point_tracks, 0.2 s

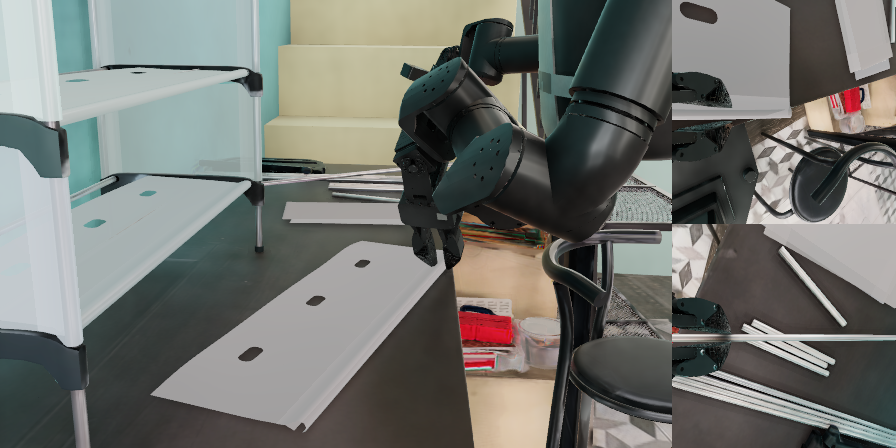R 187 -139 1715, -38 87 31, -32 -44 84, 9. L 166 61 1160, 22 66 72, 92 10 -37, 15. Camera 377, 1 -96 -26
0: (438.0, 117.5, 1.678)
1: (418.8, 167.0, 1.703)
2: (413.6, 162.4, 1.728)
10: (431.8, 211.5, 1.074)
11: (452.4, 263.8, 1.153)
12: (430.4, 261.2, 1.166)

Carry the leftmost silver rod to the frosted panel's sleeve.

0: (440.4, 114.5, 1.675)
1: (420.4, 163.5, 1.701)
2: (416.4, 160.3, 1.718)
10: (430.6, 210.7, 1.067)
11: (445.3, 262.5, 1.151)
12: (432.8, 260.9, 1.158)
